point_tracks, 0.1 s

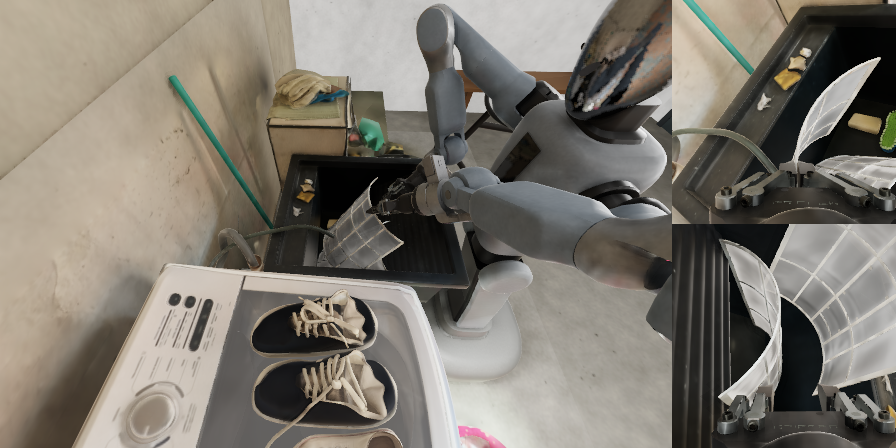R 170 -58 979, -73 64 25, -66 -55 -51, 41. L 94 -35 772, -59 11 80, 79 -10 60, 3. Camera 1015, 0 -62 -79
0: (409.7, 185.5, 0.949)
1: (387.9, 212.7, 0.995)
2: (378.3, 202.8, 0.964)
10: (402.0, 204.7, 0.676)
11: (371.8, 211.3, 0.779)
12: (366.0, 211.9, 0.766)

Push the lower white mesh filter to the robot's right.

0: (412.3, 196.9, 0.921)
1: (390.2, 225.0, 0.963)
2: (380.4, 215.3, 0.933)
10: (404.2, 201.8, 0.666)
11: (371.7, 209.0, 0.766)
12: (366.9, 210.1, 0.753)
